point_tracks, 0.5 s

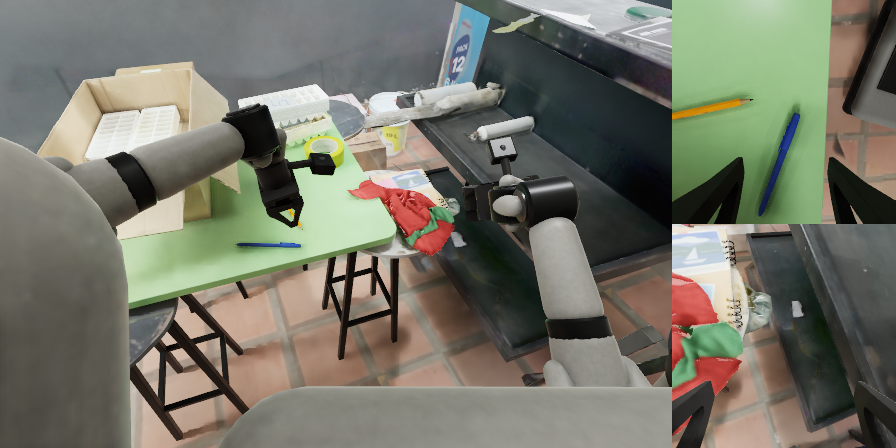R 321 -53 684, 15 -9 98, 98 -15 -16, 89. L -92 -22 665, 18 65 74, 29 68 -67, 54. Base. Camera 561, -1 -69 -72
0: (514.1, 199.5, 0.566)
1: (464.5, 202.6, 0.693)
2: (520.0, 193.8, 0.676)
10: (270.5, 166.4, 0.576)
11: (293.5, 225.7, 0.640)
12: (286.5, 201.3, 0.689)
base: (0.000, 0.000, 0.000)

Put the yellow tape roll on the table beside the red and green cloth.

0: (514.0, 199.5, 0.566)
1: (464.5, 202.6, 0.693)
2: (520.0, 193.8, 0.676)
10: (270.6, 166.5, 0.576)
11: (293.7, 225.8, 0.640)
12: (286.5, 201.2, 0.690)
base: (0.022, 0.009, -0.025)
